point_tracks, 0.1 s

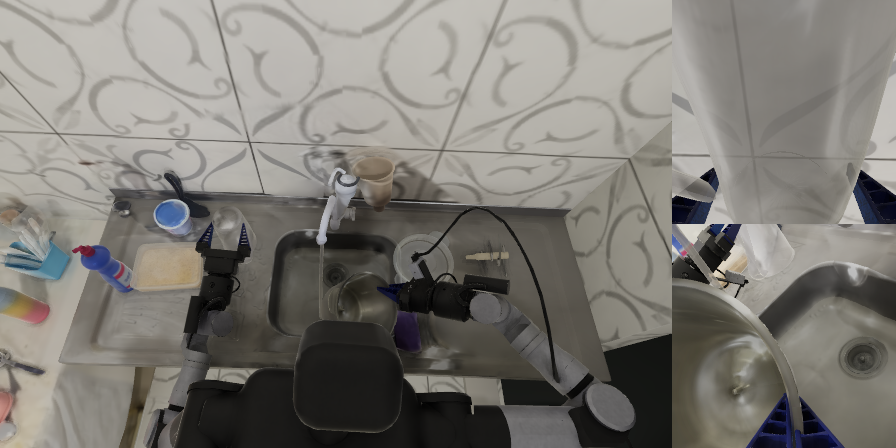R 121 173 1005, -83 -12 54, 54 -39 74, 4. L -317 3 1093, 9 -93 35, -100 -8 3, 88. Camera 1128, 2 -48 -88
0: (423.2, 298.0, 0.940)
1: (378.6, 290.2, 0.996)
2: (382.7, 285.5, 1.014)
10: (220.3, 264.8, 1.051)
11: (210.2, 223.6, 1.094)
12: (246.4, 226.7, 1.091)

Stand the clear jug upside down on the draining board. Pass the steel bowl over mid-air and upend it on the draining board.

0: (419.3, 297.3, 0.941)
1: (375.2, 289.2, 0.998)
2: (378.6, 285.4, 1.013)
10: (220.2, 264.8, 1.051)
11: (207.5, 223.4, 1.094)
12: (249.0, 226.9, 1.091)
